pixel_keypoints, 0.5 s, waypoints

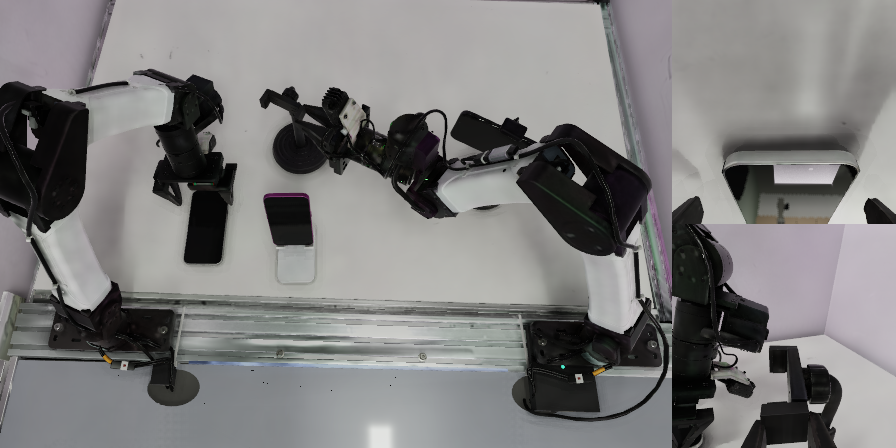R -48 -168 819, -88 -43 17, 47 -84 26, 23. L -245 -46 943, 6 60 80, 100 0 -7, 94. Camera 886, -1 -37 -93

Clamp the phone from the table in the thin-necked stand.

R537390500466357502475333498 L355406514403474513341473512
